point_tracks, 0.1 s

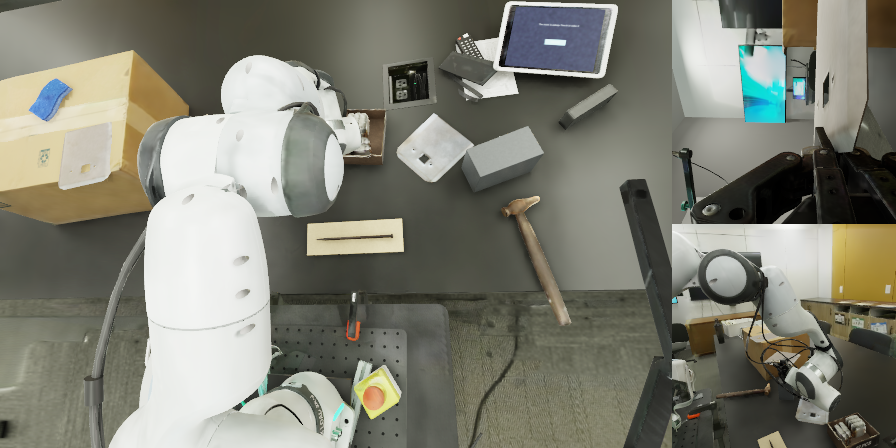R -283 -126 877, -96 26 8, 16 29 94, 5. Camera 954, -20 -28 -94
0: (265.0, 157.4, 0.867)
1: (214.9, 169.0, 0.865)
2: (219.7, 173.4, 0.889)

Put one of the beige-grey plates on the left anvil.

0: (276.1, 149.6, 0.903)
1: (231.1, 168.4, 0.906)
2: (235.2, 172.1, 0.924)
